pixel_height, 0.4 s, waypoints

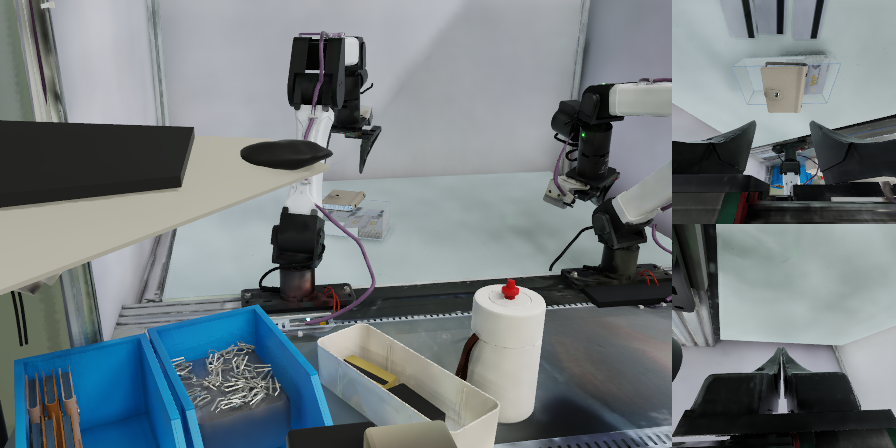R 545 422 1281, 13 96 26, -62 -13 78, 0. L 16 374 1405, 1 99 10, 96 2 -29, 82. Camera 534, 0 35 94, 100 0 0

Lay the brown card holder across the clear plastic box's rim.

R597202112 L343165159496499501501
